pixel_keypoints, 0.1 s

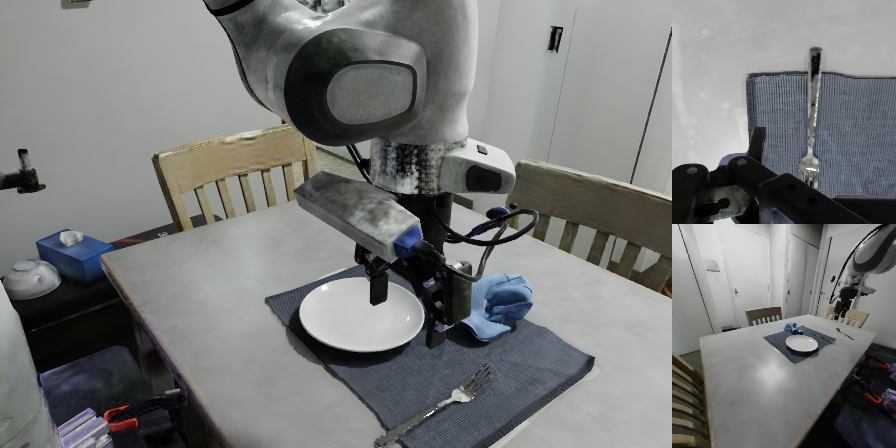R 75 109 583, 0 90 44, -57 -36 73, 88. Camera 528, 0 -89 -45

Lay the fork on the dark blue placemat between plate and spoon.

R576502501604686504539616498
